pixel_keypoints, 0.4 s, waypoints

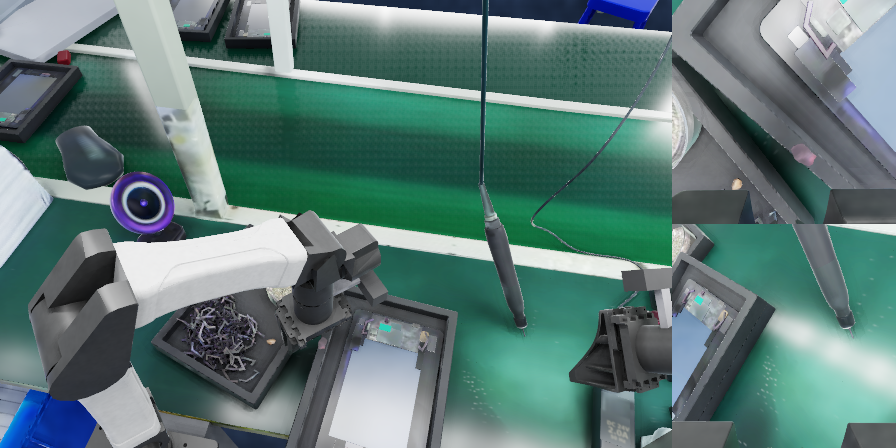R 345 213 622, -51 17 85, 86 2 51, 20. L -73 193 708, -2 61 79, 50 69 -52, 13. Camera 771, 0 -60 -80

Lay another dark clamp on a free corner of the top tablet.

R843745500736729500753723500 L398662492418723493406695495
